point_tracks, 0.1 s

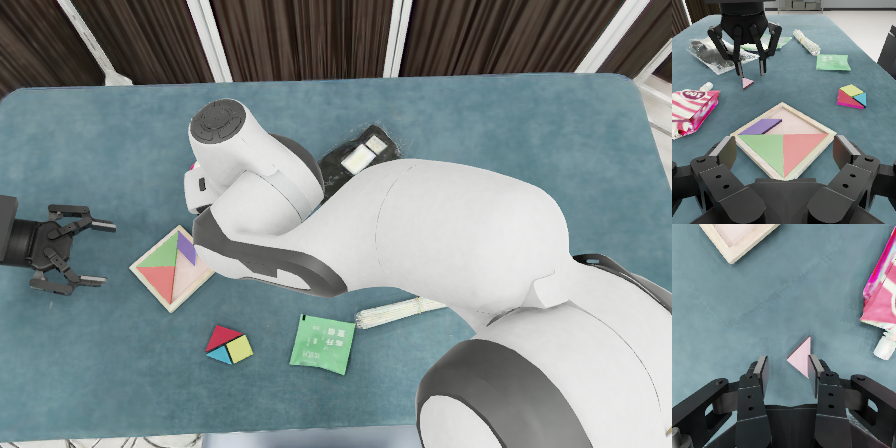R -133 1 855, 2 37 93, -21 -91 37, 36. L -384 50 785, 90 16 42, 1 93 -38, 85. Camera 833, 0 -37 -93
0: (250.6, 196.2, 0.743)
1: (265.3, 238.4, 0.844)
2: (260.7, 210.8, 0.865)
10: (23.3, 243.5, 0.735)
11: (101.5, 284.5, 0.765)
12: (112.7, 225.0, 0.805)

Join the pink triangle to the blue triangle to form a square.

0: (251.7, 192.9, 0.752)
1: (265.3, 235.1, 0.853)
2: (260.3, 207.9, 0.873)
10: (23.3, 243.5, 0.735)
11: (101.5, 284.5, 0.765)
12: (112.7, 224.9, 0.805)
